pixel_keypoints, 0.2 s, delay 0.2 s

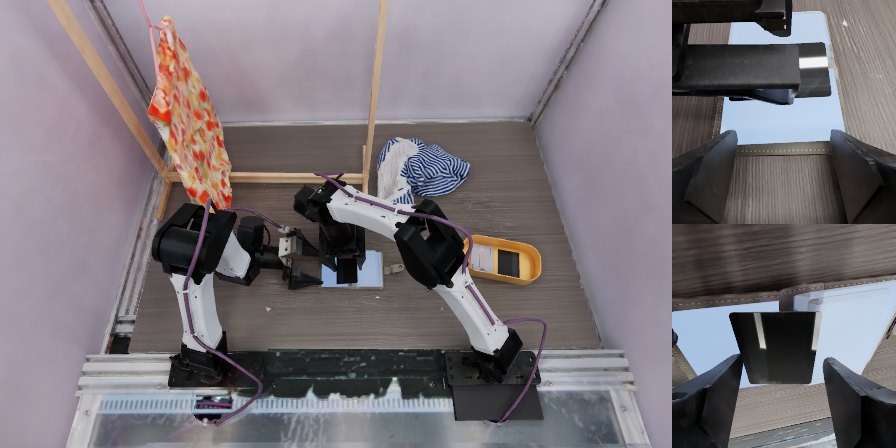R 29 102 1028, 22 47 85, 98 -9 -20, 61. L -42 109 1031, 99 9 12, -2 87 -49, 71. Camera 968, -2 -50 -87

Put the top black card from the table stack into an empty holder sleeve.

R514527496510560495539556495 L435559502483587506483543503
